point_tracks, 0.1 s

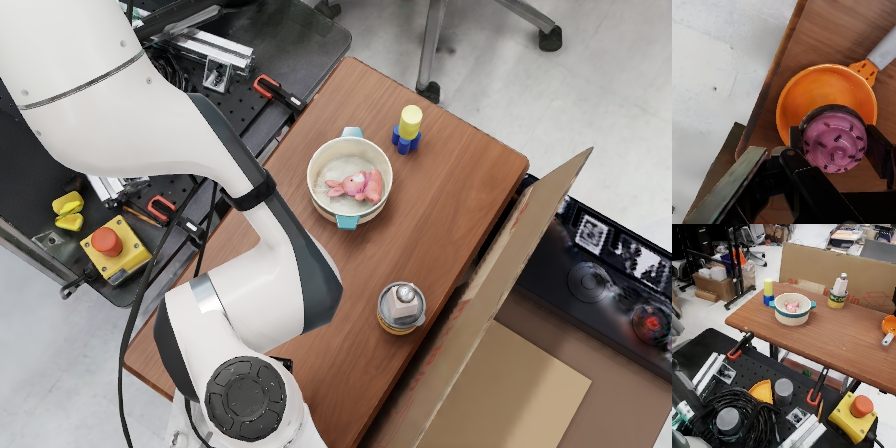R -77 254 934, -1 31 95, 14 -94 31, 50. Camera 1041, 0 -31 -95
0: (268.6, 414.8, 0.820)
1: (271.7, 448.4, 0.924)
2: (280.8, 393.1, 0.945)

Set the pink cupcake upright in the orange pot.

0: (271.3, 416.1, 0.840)
1: (276.6, 433.1, 0.950)
2: (280.3, 410.5, 0.959)
